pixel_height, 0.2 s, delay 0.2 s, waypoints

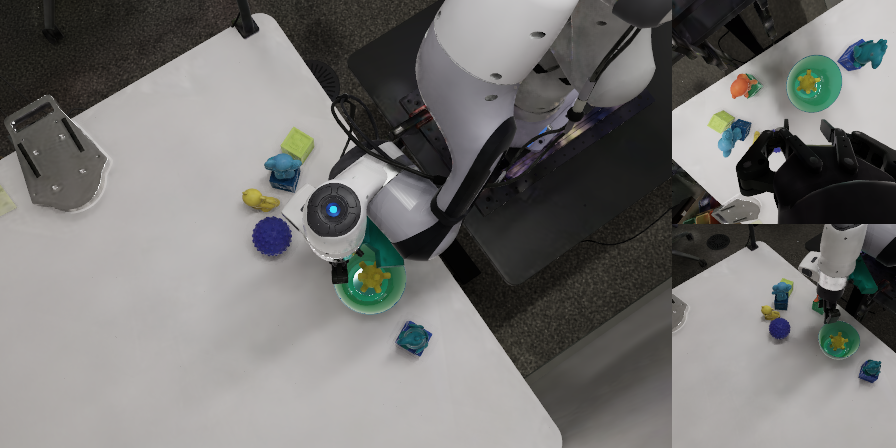R 5 1008 156, 3 100 1, 7 1 -100, 59. Camera 1212, 0 98 20, 100 0 0

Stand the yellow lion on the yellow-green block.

R280206210499512488499
